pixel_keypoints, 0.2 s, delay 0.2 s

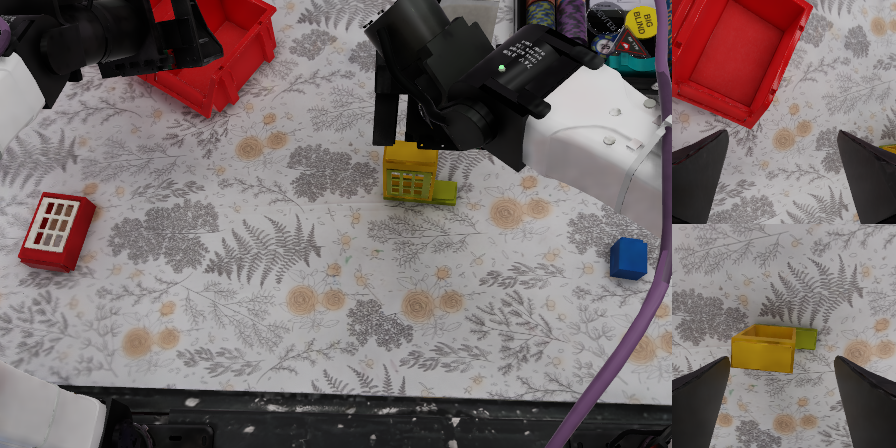R 109 -109 629, 6 -29 96, 100 4 -5, 83. L -184 -209 681, 37 -41 83, 92 0 -40, 91. Camera 705, -8 -37 -92

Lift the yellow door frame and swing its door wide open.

R594379497539357499629369500
